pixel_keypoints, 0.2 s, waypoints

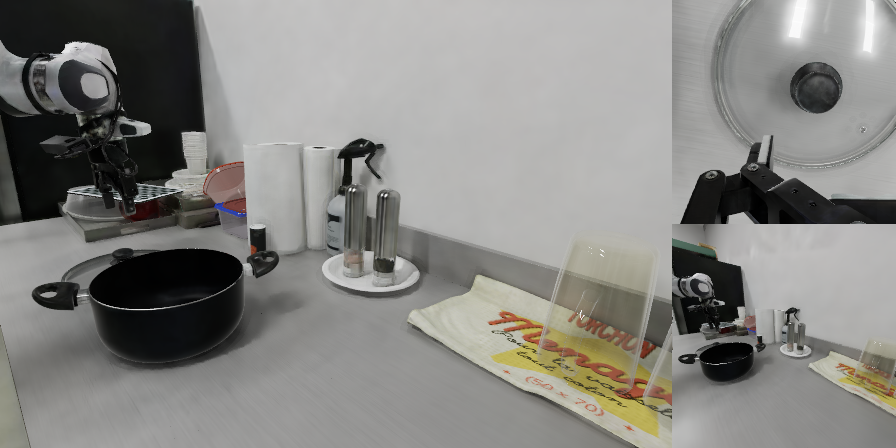R -485 -27 867, 1 95 31, -81 -17 56, 88. Camera 393, 2 -95 -30

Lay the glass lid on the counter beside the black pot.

R274406491294493490271481489
